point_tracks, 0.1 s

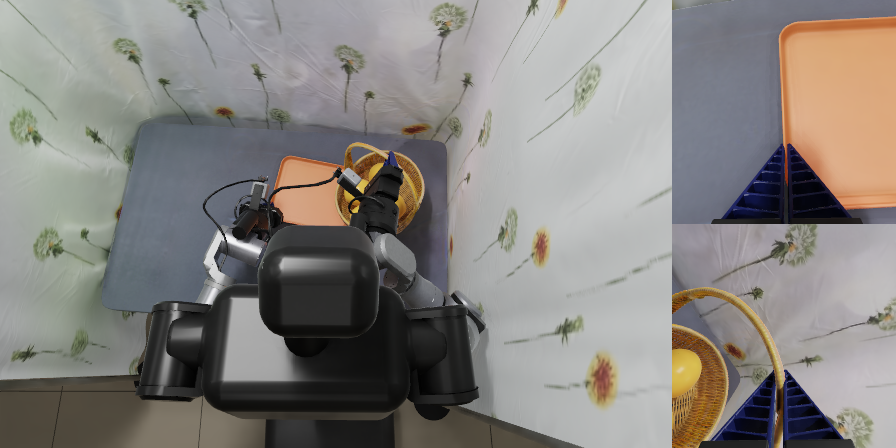R 127 -162 1073, 13 -82 56, 38 -48 -79, 9. L -195 -61 1351, 17 -44 88, 97 22 -7, 5. Camera 1289, 0 -30 -95
0: (386.1, 195.2, 1.005)
1: (386.6, 159.2, 1.084)
2: (392.3, 151.9, 1.061)
10: (257.9, 221.1, 1.245)
11: (274.7, 204.4, 1.350)
12: (266.7, 202.6, 1.352)

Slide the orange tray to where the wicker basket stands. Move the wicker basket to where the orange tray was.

0: (387.5, 195.2, 1.004)
1: (388.0, 158.0, 1.079)
2: (392.0, 152.9, 1.064)
10: (266.5, 224.6, 1.242)
11: (281.7, 207.5, 1.347)
12: (275.2, 206.1, 1.349)
